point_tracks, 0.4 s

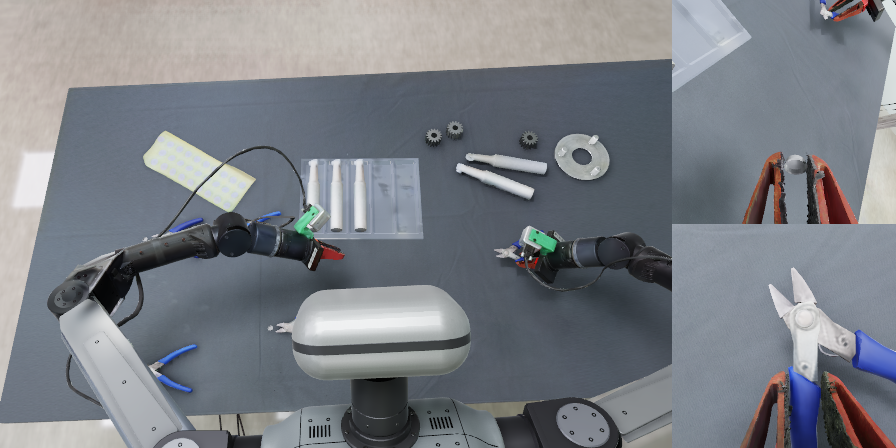R 430 83 1163, -50 14 86, 45 -81 39, 16. L 1 63 1059, 83 18 52, 42 41 -81, 10. Camera 1165, -2 -39 -92
0: (572.0, 256.1, 1.060)
1: (522.4, 267.0, 1.156)
2: (527.3, 253.9, 1.170)
10: (285.5, 245.1, 0.996)
11: (339.8, 257.8, 1.047)
12: (333.6, 251.1, 1.071)

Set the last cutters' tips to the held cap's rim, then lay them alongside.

0: (527.0, 260.4, 1.035)
1: (474.1, 264.7, 1.120)
2: (476.9, 257.5, 1.129)
10: (285.6, 245.1, 0.996)
11: (338.8, 256.7, 1.051)
12: (334.7, 252.3, 1.067)
